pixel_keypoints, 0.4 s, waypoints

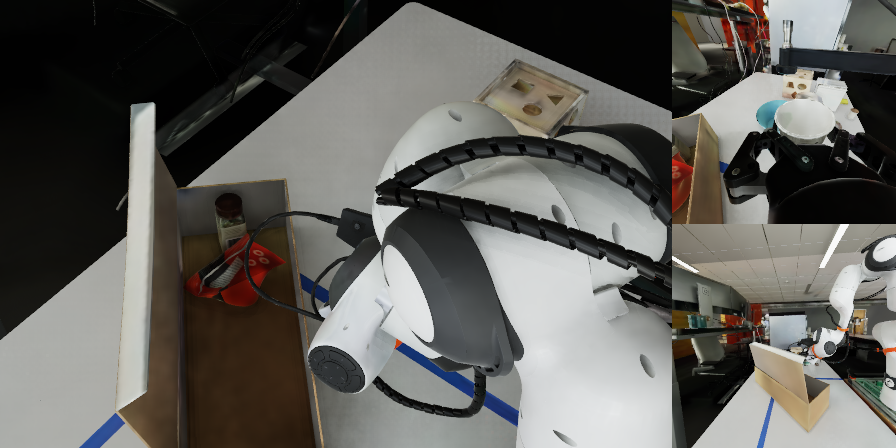R 125 22 1231, 37 -41 83, 92 27 -28, 78. Camera 1132, 0 -65 -76

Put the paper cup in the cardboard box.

R494592433465530437533533456
